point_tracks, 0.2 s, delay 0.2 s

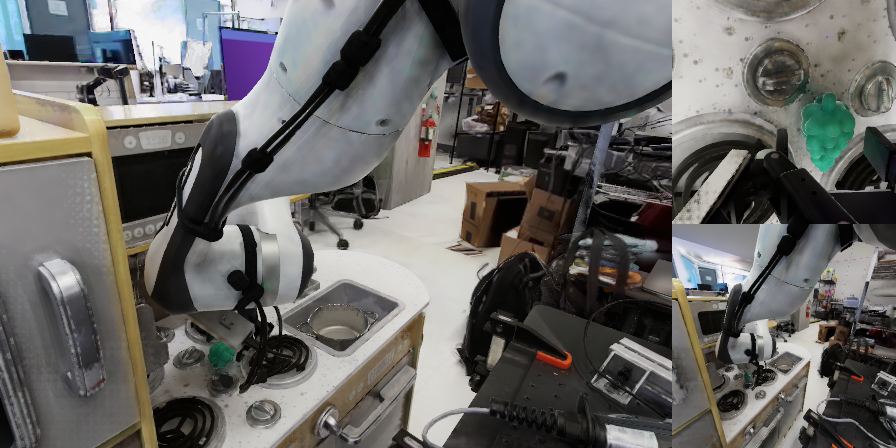R -188 208 690, -28 79 54, -86 -46 22, 60. Camera 492, 4 -93 -36
0: (236.1, 297.1, 0.624)
1: (244.9, 358.3, 0.681)
2: (207.4, 333.7, 0.698)

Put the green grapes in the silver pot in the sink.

0: (232.5, 305.0, 0.639)
1: (240.2, 364.1, 0.695)
2: (203.8, 339.5, 0.712)
